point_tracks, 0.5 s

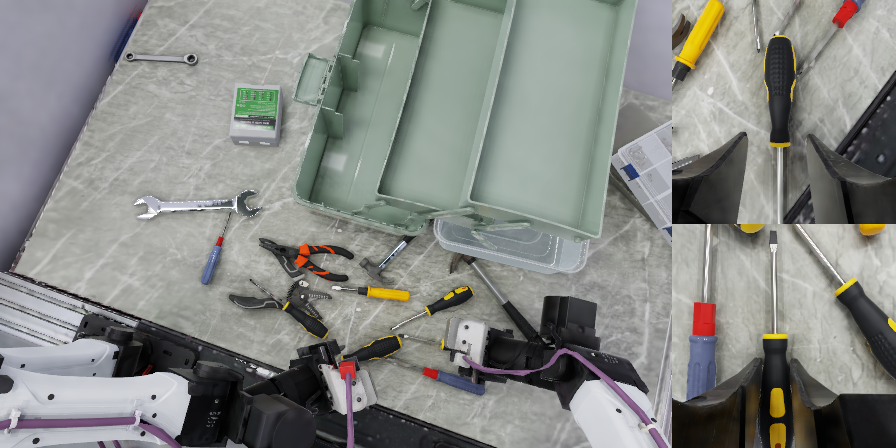R 201 205 719, -69 1 72, 22 -95 22, 21. L 14 216 669, 78 -15 61, 33 92 -19, 44. Camera 763, 1 -21 -98
0: (530.5, 363.9, 0.633)
1: (455.0, 360.0, 0.715)
2: (458.9, 335.2, 0.724)
10: (277.7, 394.8, 0.596)
11: (351.7, 384.7, 0.663)
12: (337.9, 344.0, 0.675)

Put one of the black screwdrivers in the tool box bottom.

0: (541.9, 365.1, 0.565)
1: (460.1, 340.8, 0.654)
2: (464.8, 328.4, 0.658)
10: (277.6, 394.7, 0.596)
11: (351.6, 384.7, 0.663)
12: (337.8, 343.9, 0.675)
